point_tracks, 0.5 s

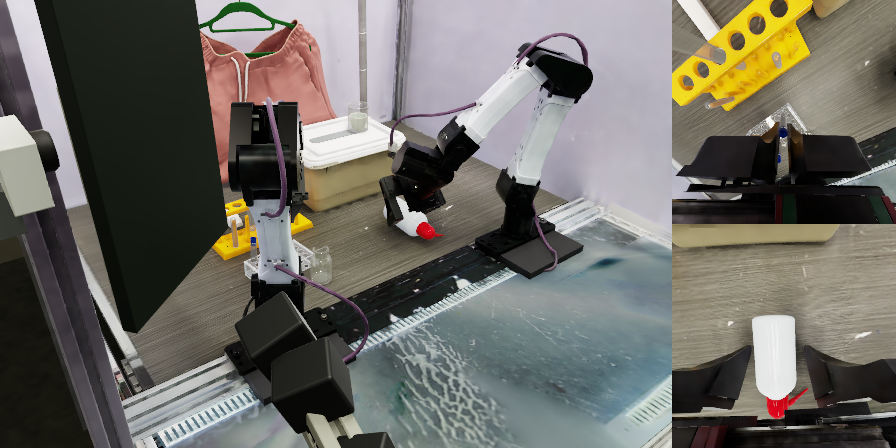R 165 -22 1363, -36 29 89, 86 -28 44, 85. L -102 -20 1220, -5 45 89, 100 -4 7, 12. Camera 723, 0 -85 -52
0: (431.2, 198.1, 1.257)
1: (387.4, 220.8, 1.340)
2: (423.0, 208.9, 1.386)
10: (286.1, 185.6, 1.113)
11: (295.3, 214.3, 1.221)
12: (280.4, 214.8, 1.219)

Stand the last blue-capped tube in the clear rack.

0: (430.6, 199.1, 1.258)
1: (386.3, 222.2, 1.339)
2: (421.5, 210.2, 1.388)
10: (286.8, 190.0, 1.120)
11: (293.3, 218.0, 1.228)
12: (283.9, 218.4, 1.226)
